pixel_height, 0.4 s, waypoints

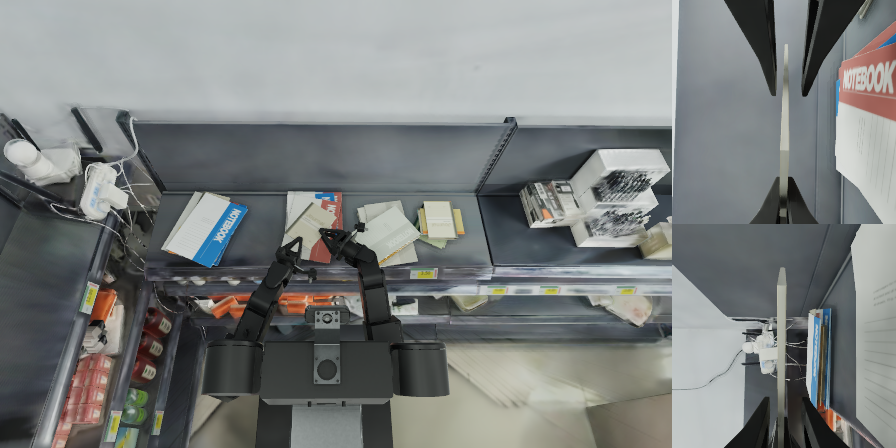R -15 1119 611, -82 0 58, 0 100 0, 19. L -88 1116 581, 41 0 91, -1 100 0, 3. Camera 1238, 2 87 50, 100 -3 0

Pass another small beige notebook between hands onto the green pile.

R323233119500500500481 L299240122500500500527
